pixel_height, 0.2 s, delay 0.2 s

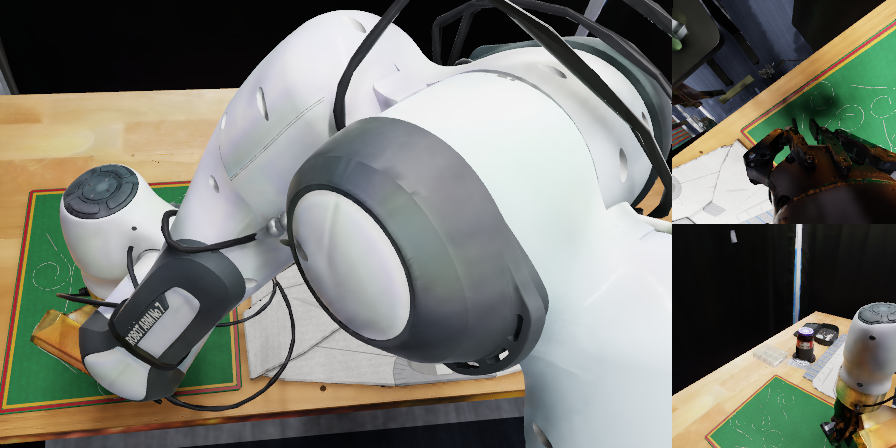R -174 838 377, 1 100 0, -88 1 47, 24. Camera 856, 6 81 58, 100 -8 0

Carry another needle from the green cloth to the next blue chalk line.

R155356004500500501498
